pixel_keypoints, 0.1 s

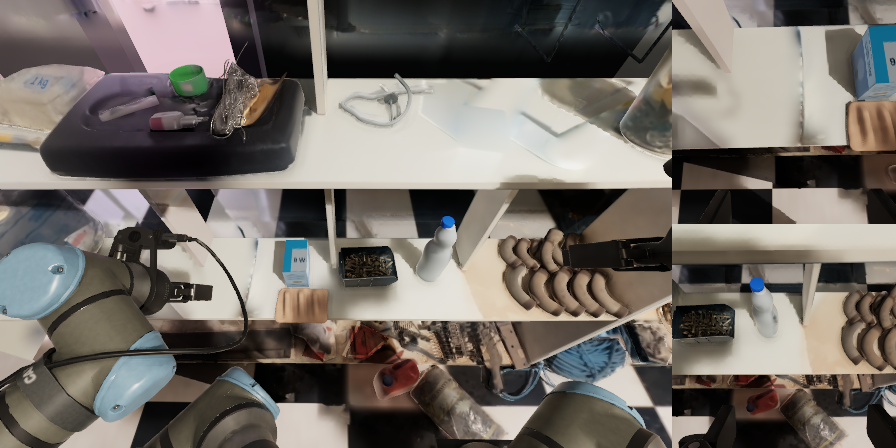R 347 45 397, 2 15 99, 100 -1 -2, 88. L -299 138 596, 1 25 97, 100 0 -1, 88. Camera 868, 0 -60 -80

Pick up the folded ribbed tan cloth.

L318594525380599520327598520
